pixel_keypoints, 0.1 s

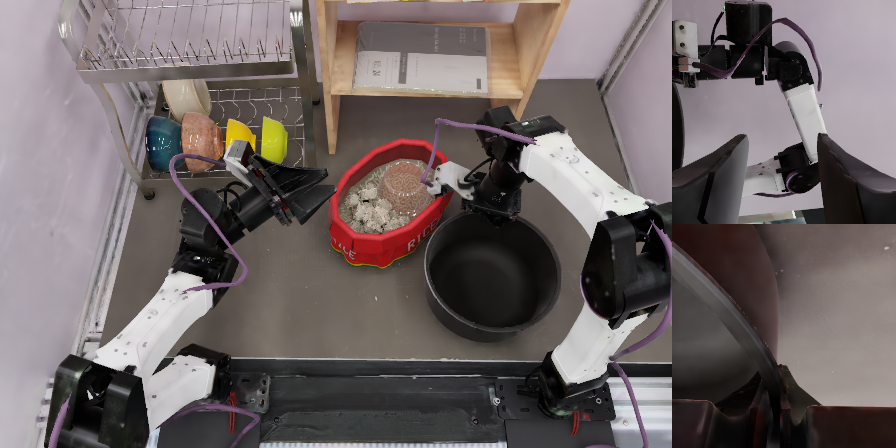R 304 -5 953, -10 47 88, 21 -85 48, 5. L -20 -68 775, 79 -59 16, -16 -45 -88, 40. Camera 950, -4 -48 -88

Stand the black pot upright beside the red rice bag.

R683448503657518493659475513 L425503500484420500491450500
